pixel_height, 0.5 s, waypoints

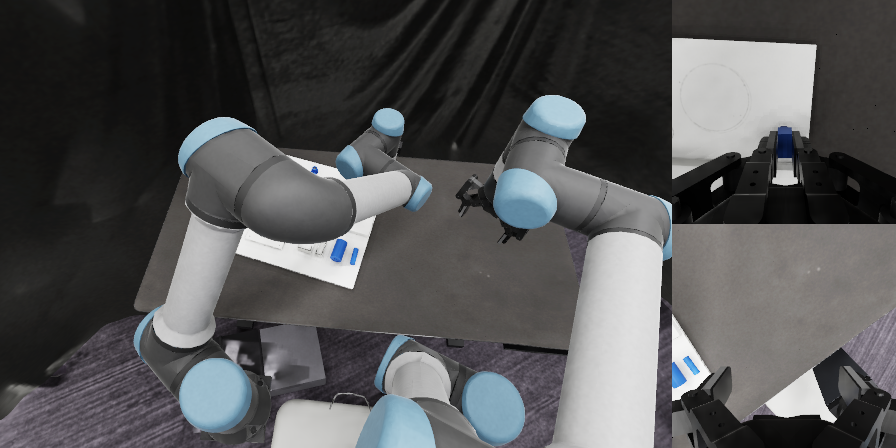R 319 657 404, -1 100 -2, 72 -1 -69, 85. L 141 921 677, -1 100 0, 97 1 -26, 11. Camera 963, 2 85 52, 100 -3 0

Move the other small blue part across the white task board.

R482226307 L377181099501500499489
